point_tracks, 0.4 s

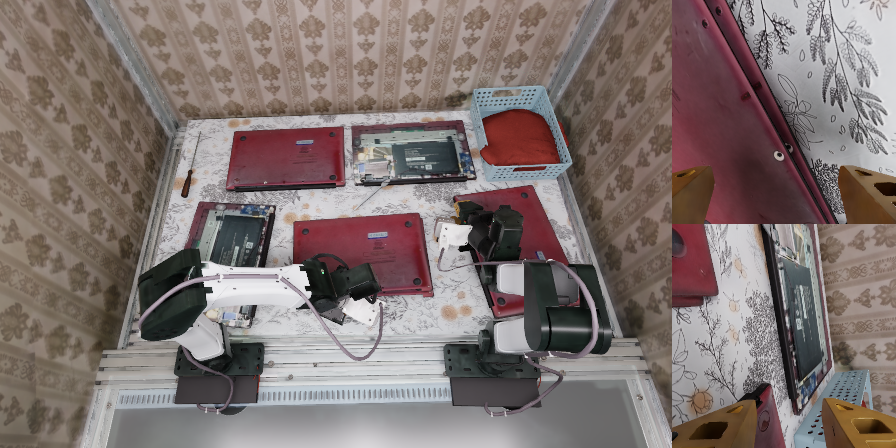R 297 -27 1010, -31 -54 78, 8 -83 -55, 31. L 19 164 954, 20 15 97, -39 92 -7, 65. Camera 976, -5 -49 -87
0: (485.7, 241.1, 0.916)
1: (454.3, 221.5, 1.024)
2: (459.3, 204.0, 0.996)
10: (333.7, 295.5, 0.838)
11: (337.2, 311.9, 0.951)
12: (351.3, 277.8, 0.957)

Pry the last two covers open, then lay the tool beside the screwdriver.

0: (491.4, 234.3, 0.900)
1: (455.7, 215.4, 1.004)
2: (458.3, 197.7, 0.973)
10: (333.7, 295.5, 0.838)
11: (337.1, 311.9, 0.951)
12: (351.3, 277.8, 0.957)
